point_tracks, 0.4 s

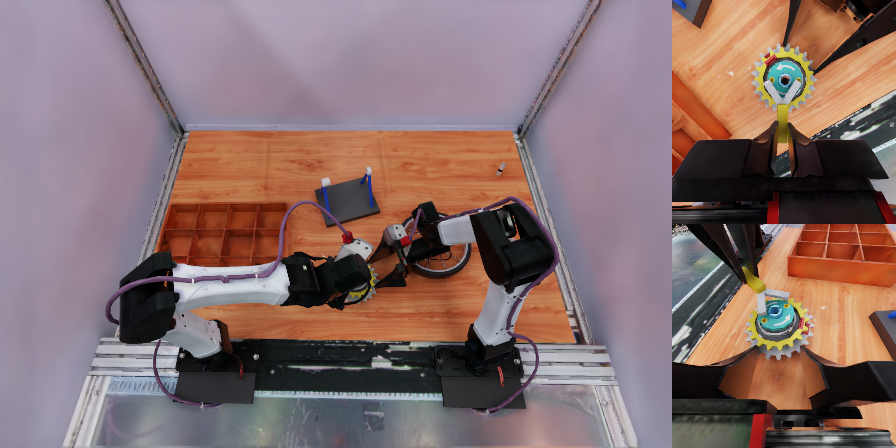R 99 125 972, -93 35 7, -26 -81 53, 66. L 8 159 893, 32 1 95, 82 50 -28, 16. Camera 936, -2 -51 -86
0: (418.4, 256.4, 0.963)
1: (379.6, 287.2, 0.949)
2: (369.2, 258.1, 0.995)
10: (321.5, 299.8, 0.780)
11: (345.8, 294.9, 0.888)
12: (333.4, 286.6, 0.898)

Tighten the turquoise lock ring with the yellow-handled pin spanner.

0: (418.4, 256.5, 0.963)
1: (377.1, 280.1, 0.960)
2: (371.5, 264.7, 0.984)
10: (323.2, 298.6, 0.780)
11: (345.8, 291.9, 0.890)
12: (338.9, 287.2, 0.896)
